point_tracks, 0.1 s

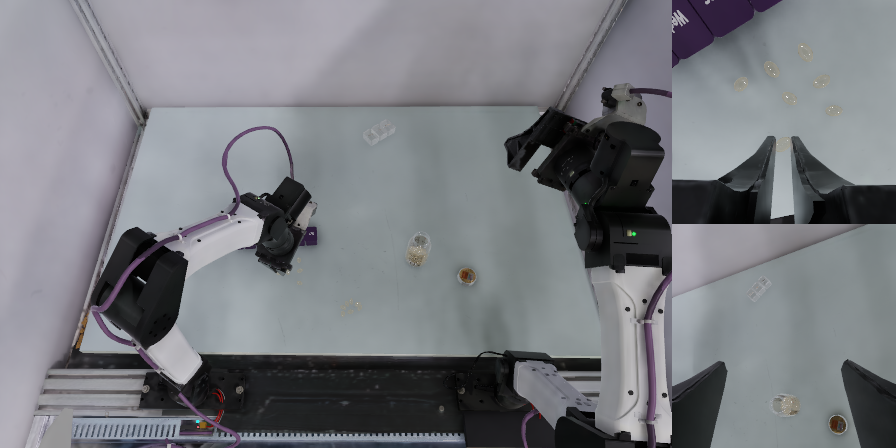R 318 -119 740, -4 -65 76, 93 26 27, 85. L -119 94 1007, 9 31 95, 91 37 -20, 11. Camera 963, -1 -51 -86
0: (567.5, 195.2, 0.649)
1: (508.8, 139.3, 0.726)
2: (562.5, 159.2, 0.754)
10: (268.5, 253.8, 0.893)
11: (287.2, 270.2, 1.004)
12: (274.7, 264.7, 1.010)

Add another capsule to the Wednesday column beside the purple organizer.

0: (567.6, 195.1, 0.649)
1: (508.9, 139.3, 0.725)
2: (562.6, 159.1, 0.754)
10: (256.5, 251.2, 0.913)
11: (278.5, 266.4, 1.023)
12: (271.8, 261.2, 1.029)
